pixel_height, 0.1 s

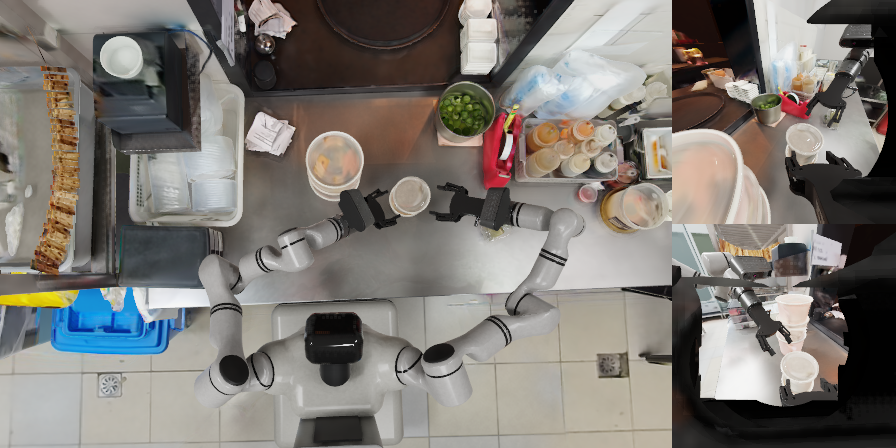R 274 1365 192, -75 61 24, 30 0 95, 62. L 145 1364 180, 71 61 36, 45 0 -89, 62. Camera 1537, 1 100 10, 100 -1 0

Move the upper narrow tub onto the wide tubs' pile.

R438202155500500500500 L388207155500500500500
